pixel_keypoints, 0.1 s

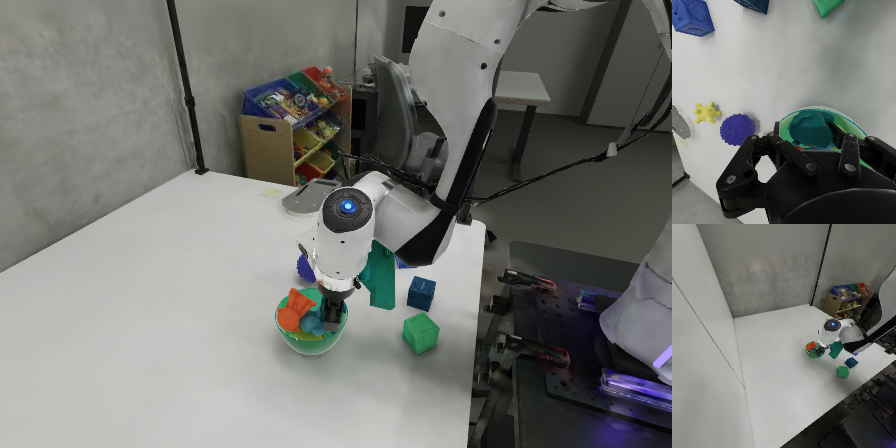R -6 174 768, -6 57 82, -9 81 -57, 75. Camera 641, 0 -85 -53

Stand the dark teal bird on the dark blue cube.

R499586497498593499493660491
